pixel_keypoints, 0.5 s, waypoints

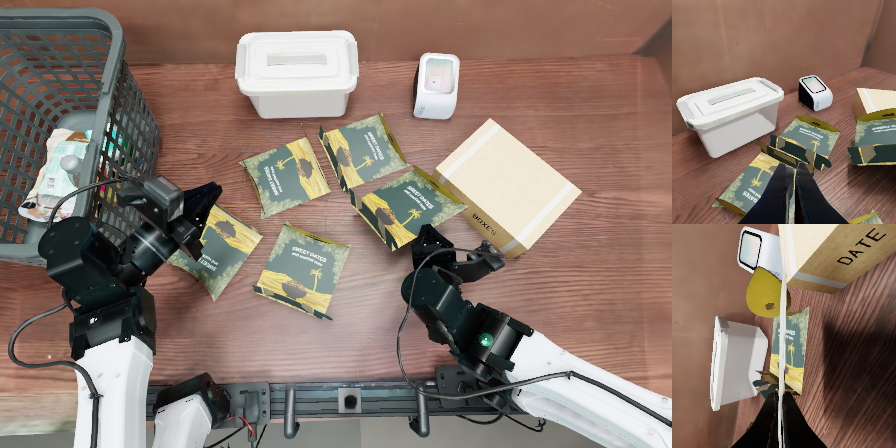R 160 13 687, -1 -73 68, 23 66 71, 1. L -180 -47 573, 60 -70 39, 80 57 -21, 0. Camera 792, 0 -33 -94

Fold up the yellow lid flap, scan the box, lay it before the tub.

R598603565585519565586528558 L314541501383458500373447500
